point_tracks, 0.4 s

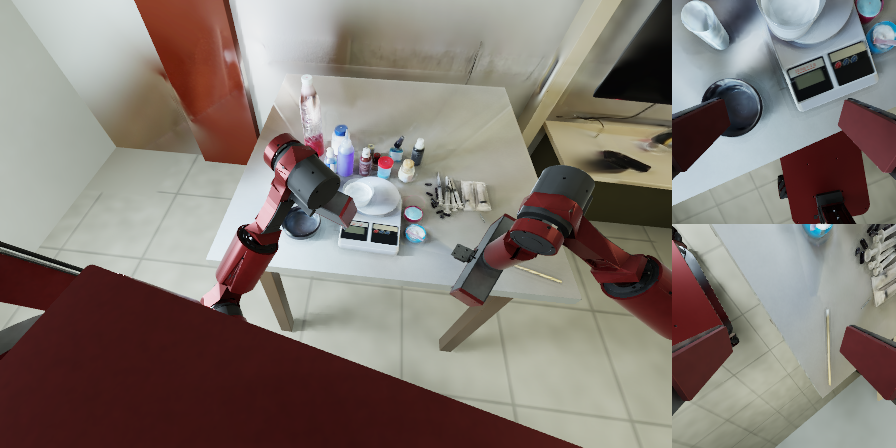R 281 97 674, 11 28 95, 57 -80 17, 92. L -20 -22 735, 20 28 94, 86 41 -30, 92. Base. Head 19 54. Camera 710, 1 -58 -81
0: (489.2, 260.3, 0.559)
1: (456.1, 292.5, 0.664)
2: (482.6, 248.6, 0.683)
10: (313.5, 195.4, 0.622)
11: (348.3, 224.6, 0.718)
12: (307.0, 205.0, 0.752)
base: (0.000, 0.000, 0.000)
head: (0.339, 0.948)

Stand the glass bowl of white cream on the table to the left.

0: (489.2, 260.3, 0.559)
1: (456.1, 292.4, 0.664)
2: (482.6, 248.5, 0.683)
10: (313.4, 195.5, 0.622)
11: (348.3, 224.6, 0.718)
12: (307.0, 205.0, 0.752)
base: (0.020, -0.003, -0.002)
head: (0.338, 0.947)
